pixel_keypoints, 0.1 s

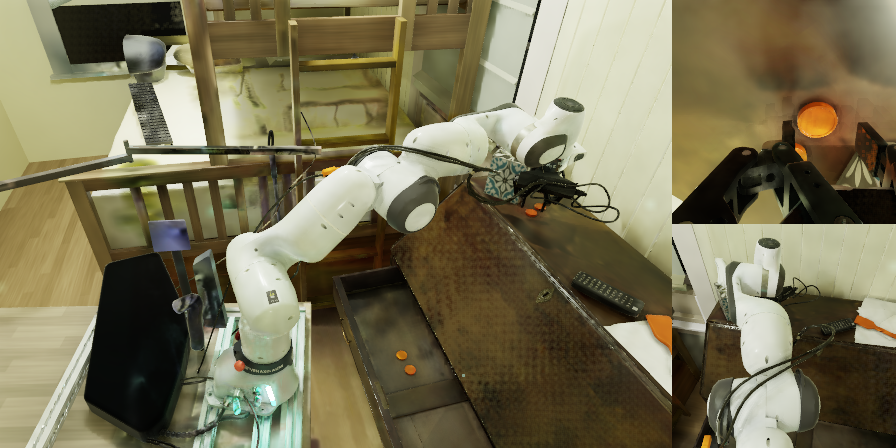R 563 -53 1282, 9 64 76, -91 -25 32, 49. Camera 1015, 0 -80 -60

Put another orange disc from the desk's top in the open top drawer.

R705432505706481506684473504
